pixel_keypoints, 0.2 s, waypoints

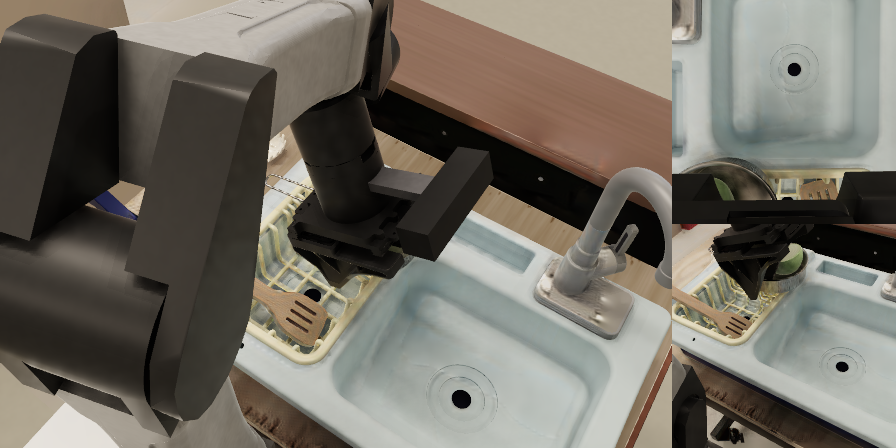R 7 36 619, 28 73 63, -56 66 -51, 34. Camera 629, 0 -59 -80

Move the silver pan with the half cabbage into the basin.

R469404503525524505490590502
